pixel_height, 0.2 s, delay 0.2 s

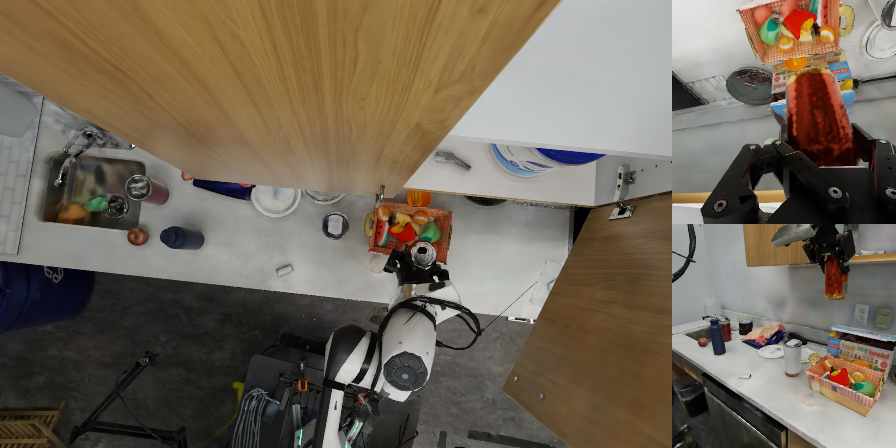R 184 893 8, 24 81 54, -92 2 39, 66. Camera 1357, -1 100 9, 100 1 0

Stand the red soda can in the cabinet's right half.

R458240593508501499499
